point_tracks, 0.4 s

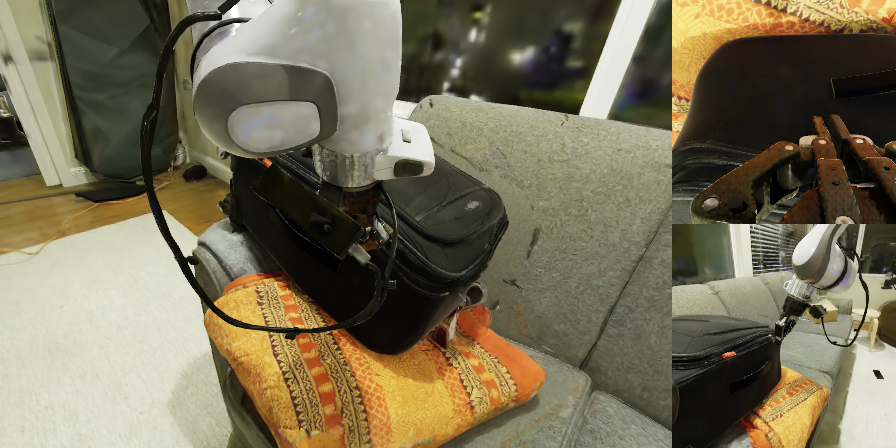R 24 32 512, 3 61 79, -70 -55 46, 8. Camera 593, 4 -88 -47
0: (352.0, 191.0, 0.418)
1: (358.2, 250.5, 0.506)
2: (345.1, 240.0, 0.519)

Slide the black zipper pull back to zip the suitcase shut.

0: (319.4, 169.3, 0.445)
1: (329.5, 227.6, 0.536)
2: (321.1, 220.7, 0.545)
